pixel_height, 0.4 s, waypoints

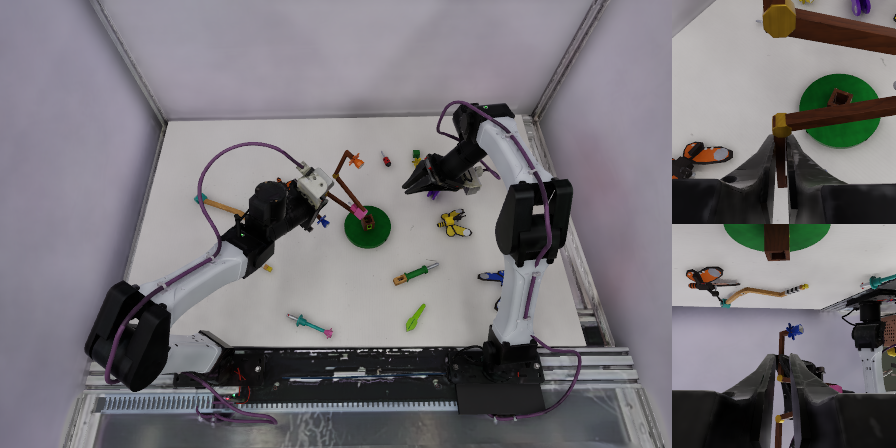R 150 803 529, -59 80 -14, 21 -1 -98, 12. L -54 783 489, 64 32 70, 69 18 -71, 7. Camera 968, -3 88 48, 100 3 0

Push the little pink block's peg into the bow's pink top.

R411188165500500500499 L307222135459477497493
